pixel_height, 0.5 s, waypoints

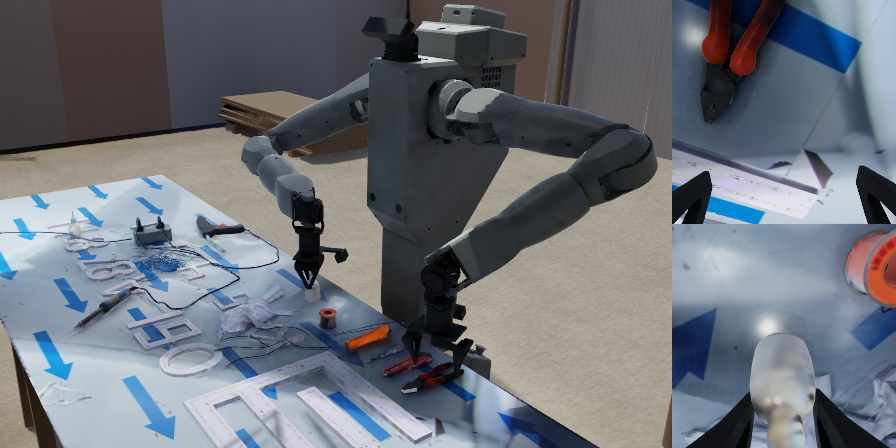R -72 792 1700, 0 100 0, -23 0 -97, 35. L 214 778 1258, 0 100 0, 85 0 -53, 90. Base. Head 0 54. Camera 877, 0 34 94, 100 0 0

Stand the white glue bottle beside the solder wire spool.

R314291064500499500465 L436364099500500500501 B500500500 E500500
